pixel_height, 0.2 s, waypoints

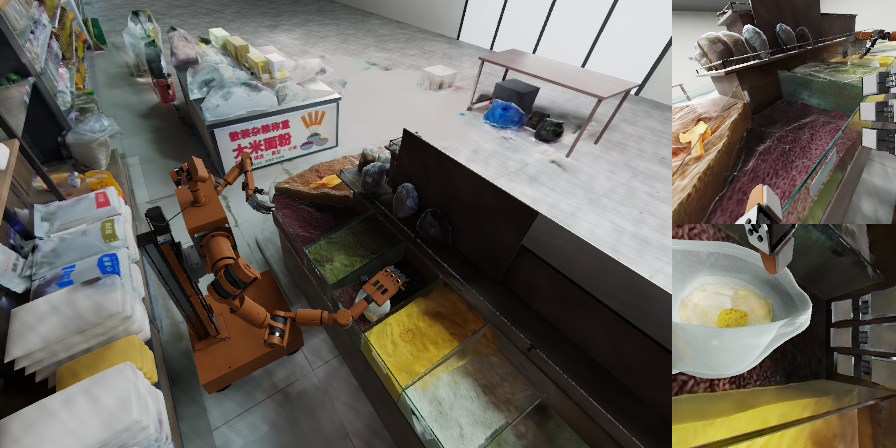R 222 1352 951, -6 95 30, -98 -10 15, 81, tips -133 -43 139, -182 -132 129, -161 -164 127, -137 -191 114. L -448 1315 1634, 80 38 47, 58 -29 -76, 121, tips -132 38 143, -216 178 107, -191 209 105, -161 233 94. Base. Head 0 41. Camera 1517, 0 69 72, 100 0 0

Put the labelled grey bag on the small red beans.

R380283189499501500499t500500500i500500500m501501500r501501500 L268196203500501500500i501500501m501499501r501499501 B500500500
